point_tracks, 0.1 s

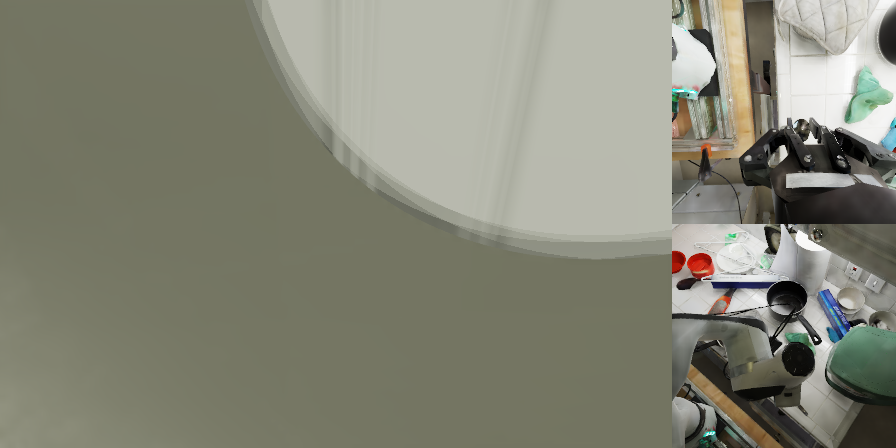R -706 -287 1978, -7 92 39, -92 -21 33, 31. Camera 964, 0 -84 -54
0: (159.8, 123.5, 1.932)
1: (166.8, 154.1, 1.970)
2: (156.7, 152.0, 1.987)

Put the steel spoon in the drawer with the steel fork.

0: (171.1, 127.5, 1.958)
1: (174.2, 157.6, 1.988)
2: (170.0, 157.1, 1.994)
